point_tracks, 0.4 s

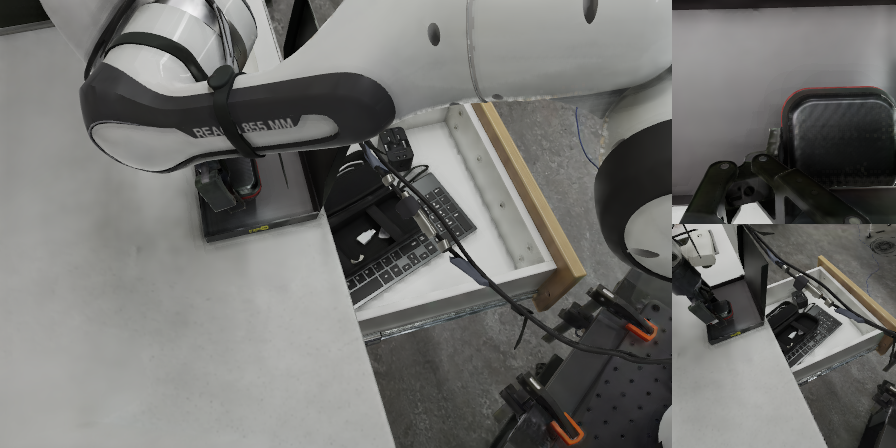R -144 -57 713, 23 47 86, 23 83 -51, 74. Camera 632, 0 -49 -87
0: (192.9, 129.6, 0.610)
1: (228.7, 157.7, 0.737)
2: (237.4, 210.8, 0.689)

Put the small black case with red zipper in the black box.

0: (194.1, 142.9, 0.630)
1: (226.8, 167.6, 0.755)
2: (236.4, 215.0, 0.715)
